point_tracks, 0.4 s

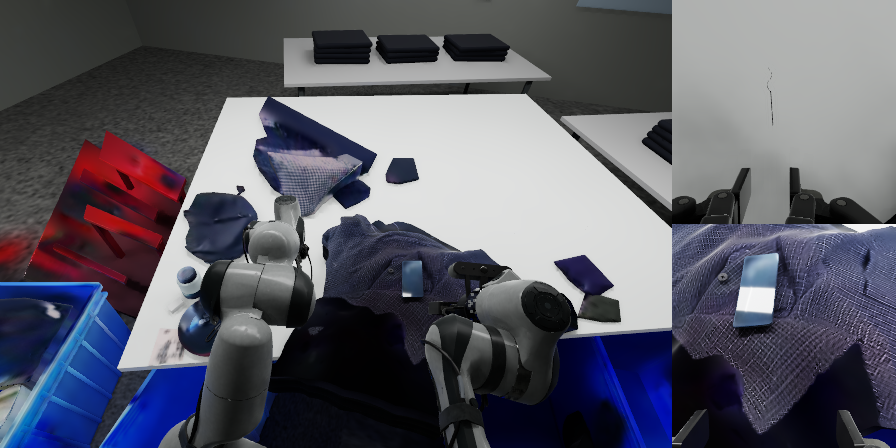R 289 215 776, -1 28 96, 100 9 -2, 89. L -163 173 1252, -1 71 70, 79 -42 44, 31. Camera 1096, 2 -69 -72
0: (474.9, 310.8, 0.661)
1: (431.6, 309.4, 0.777)
2: (476.3, 313.9, 0.775)
10: (292.1, 247.7, 1.168)
11: (300.2, 264.7, 1.263)
12: (289.2, 270.9, 1.241)

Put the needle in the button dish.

10: (288.7, 247.2, 1.181)
11: (296.5, 263.2, 1.279)
12: (285.8, 269.8, 1.255)
